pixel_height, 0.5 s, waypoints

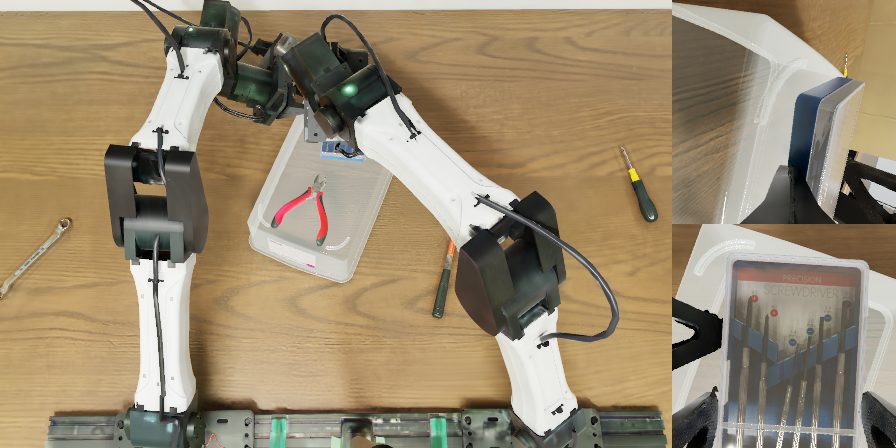R 18 767 430, 3 89 45, 100 -2 -3, 70. L -26 785 470, 88 48 0, 48 -88 2, 0. Camera 898, 0 95 32, 100 0 0

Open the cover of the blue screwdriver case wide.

R344122132500499501496 L319106113502503503500
